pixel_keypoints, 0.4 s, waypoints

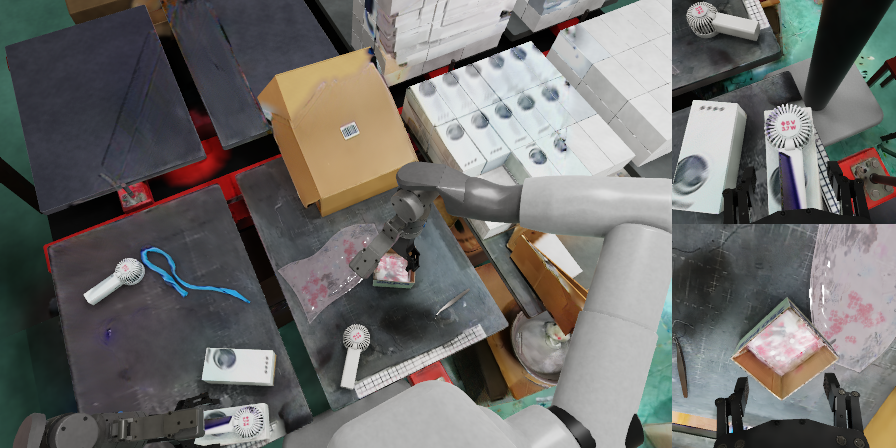R 133 70 1002, -3 46 89, -71 -64 31, 71. L -227 370 834, 64 25 73, 12 90 -42, 69. Camera 1043, 0 -43 -90

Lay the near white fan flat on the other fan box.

R568511499576570498543526500 L311812476373841482372758481
